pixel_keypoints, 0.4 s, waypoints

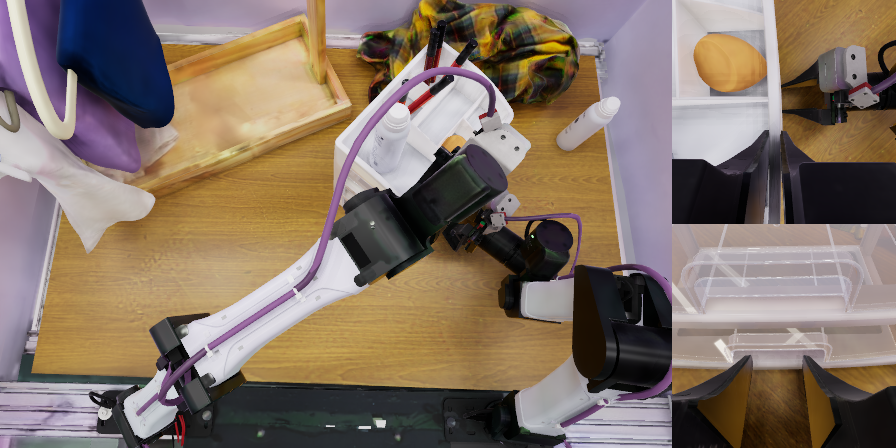R 207 -25 827, -74 -60 30, 67 -72 19, 40. L 167 -47 632, 53 -38 76, 72 68 -16, 9. Camera 826, 1 -24 -97

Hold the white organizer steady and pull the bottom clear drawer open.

R653533511591493509613457511 L581499500618460501608446499
